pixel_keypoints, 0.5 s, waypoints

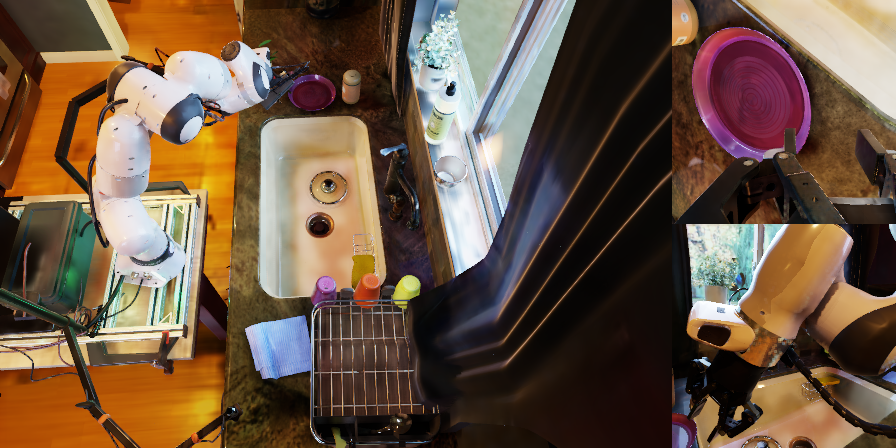R -190 -464 1557, 33 10 94, -72 67 18, 48. Camera 1284, 2 -46 -89

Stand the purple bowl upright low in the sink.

R430281503452293502442311501
